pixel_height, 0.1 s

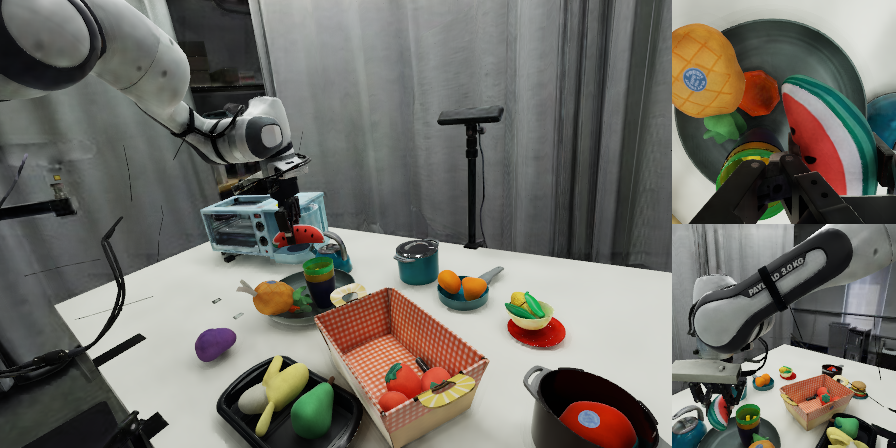R -161 289 818, -2 100 3, 14 -3 99, 51. Camera 464, -5 31 95, 99 16 0

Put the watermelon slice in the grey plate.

R295238167496501497461
